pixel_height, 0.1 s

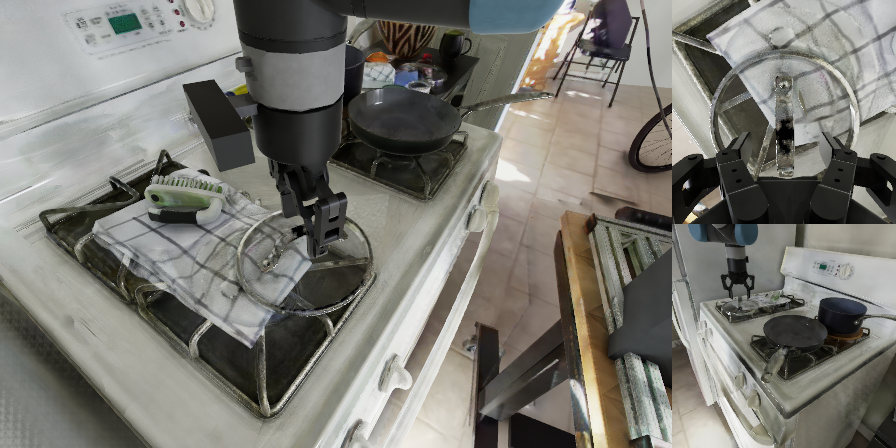R -29 265 256, 0 100 0, -48 0 87, 61. Camera 362, 2 71 70, 100 -3 0

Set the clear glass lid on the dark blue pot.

R304230091500500500460
